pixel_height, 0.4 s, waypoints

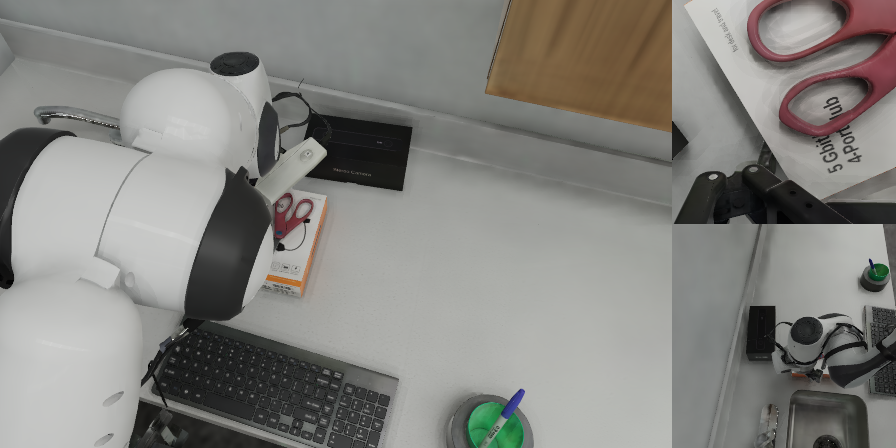R -137 898 612, 1 100 -3, -65 -1 -76, 82. Camera 911, 0 84 54, 100 0 0

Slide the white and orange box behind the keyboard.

R265210019503499502499
